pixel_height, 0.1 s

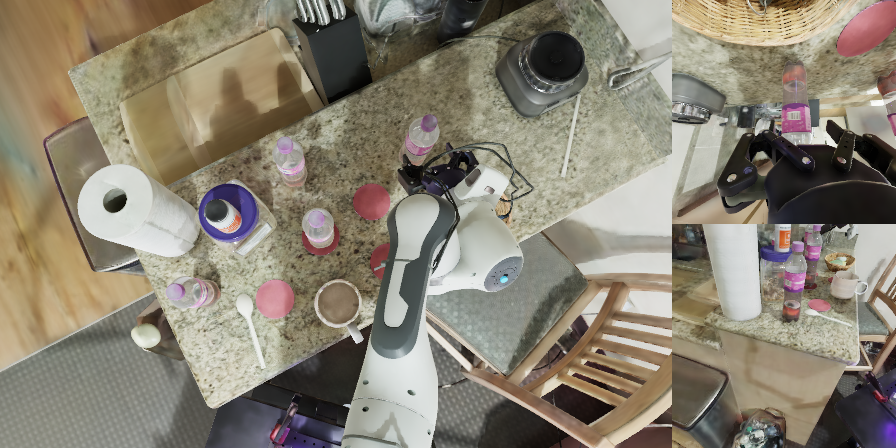R 182 923 302, -20 62 76, -97 0 -25, 86. Camera 1079, 0 99 16, 100 0 0

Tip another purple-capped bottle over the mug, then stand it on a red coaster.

R423145142500500500501
